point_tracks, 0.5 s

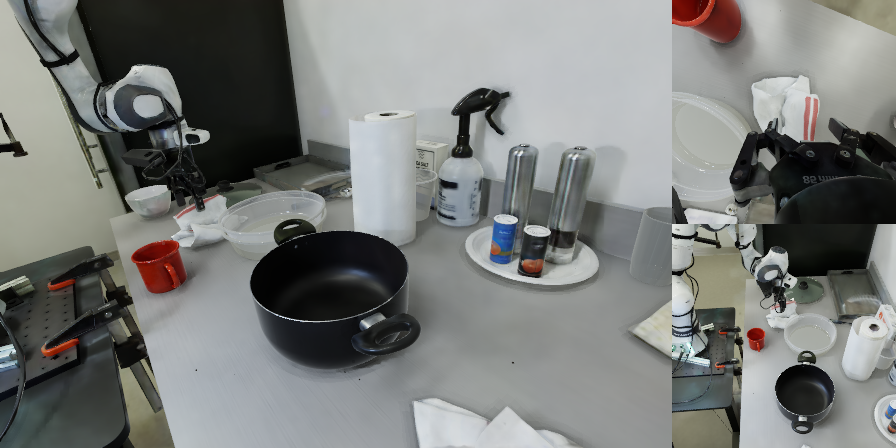R -384 -40 887, 9 91 41, -80 -18 57, 89. Camera 390, -9 -89 -44
0: (179.0, 164.7, 0.837)
1: (203.6, 212.1, 0.856)
2: (181.0, 205.8, 0.918)

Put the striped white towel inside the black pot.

0: (181.9, 167.9, 0.842)
1: (202.7, 213.4, 0.875)
2: (187.9, 209.2, 0.914)
